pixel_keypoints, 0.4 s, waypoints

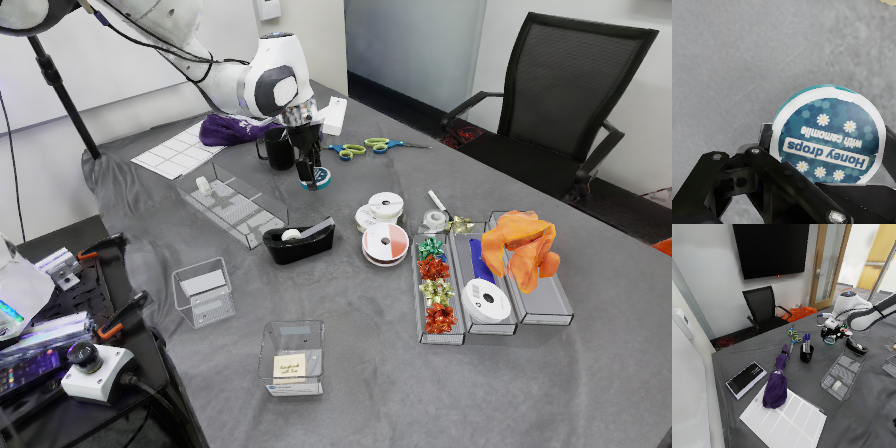R -52 -113 974, 18 74 65, -14 67 -72, 77. Camera 620, -7 -75 -66

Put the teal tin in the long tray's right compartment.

R440350426455410418450430444
